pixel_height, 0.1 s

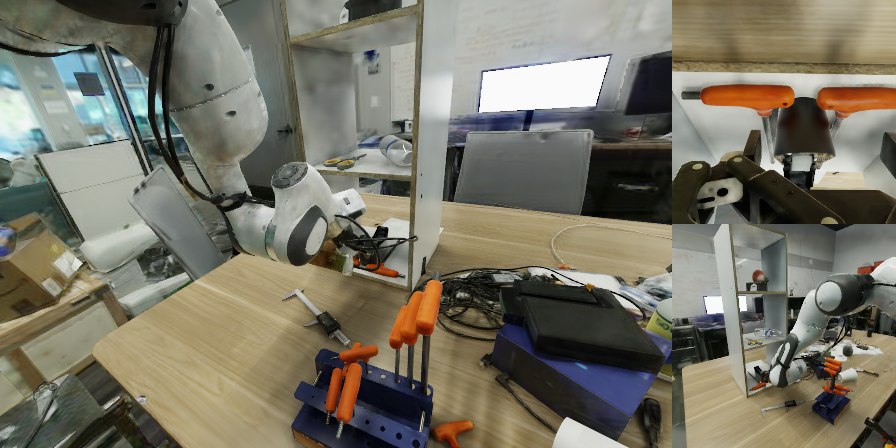R 17 382 634, 31 80 52, -85 -1 52, 84. Camera 479, -4 42 91, 100 8 0

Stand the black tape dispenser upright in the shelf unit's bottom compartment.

R340258123498500501500
